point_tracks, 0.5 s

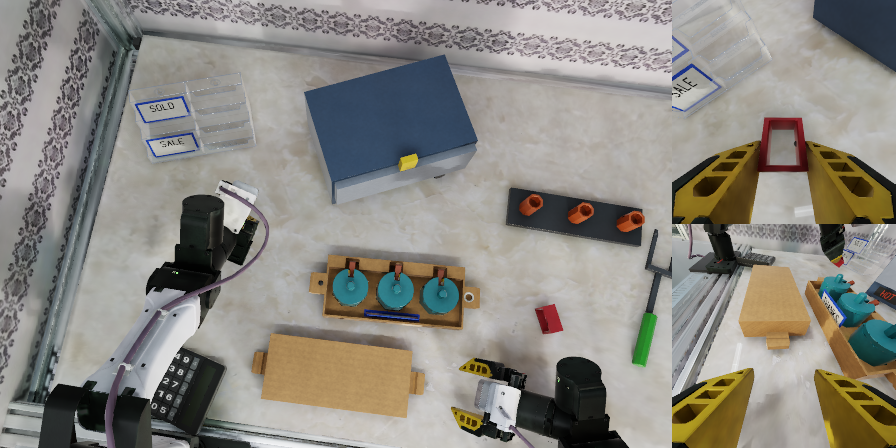R 203 268 856, -84 -13 53, 24 -96 15, 58. L -178 -14 924, 10 -43 89, 91 40 9, 38. Camera 946, 0 -24 -97
0: (539.9, 414.0, 0.792)
1: (457.3, 415.0, 0.850)
2: (467.1, 366.5, 0.862)
10: (212.2, 248.6, 0.816)
11: (249.2, 222.4, 0.926)
12: (218.3, 209.2, 0.921)

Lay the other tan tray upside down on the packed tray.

0: (539.9, 414.1, 0.792)
1: (457.3, 414.9, 0.850)
2: (467.0, 366.8, 0.862)
10: (216.8, 257.0, 0.831)
11: (241.0, 203.0, 0.910)
12: (229.5, 201.7, 0.911)
